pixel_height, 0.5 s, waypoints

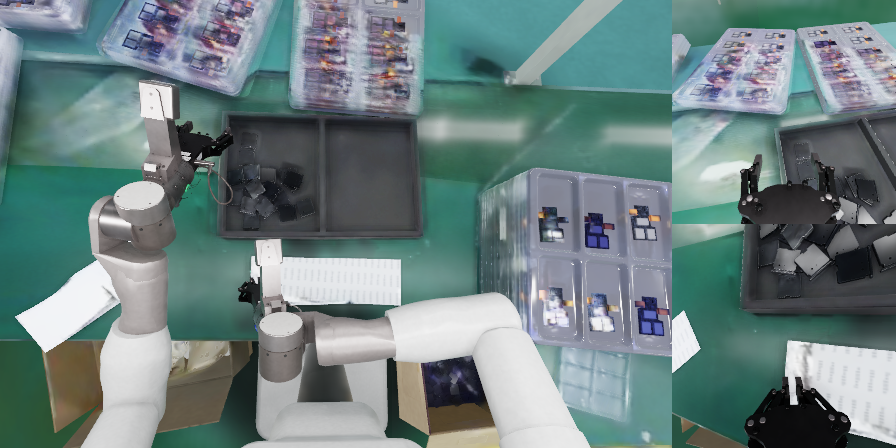R -150 721 -18, -36 86 35, 93 36 7, 9. L -231 592 287, 10 60 80, 99 3 -14, 70. Camera 751, 5 99 16, 100 -5 0

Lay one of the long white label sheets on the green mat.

R256281031501500500514
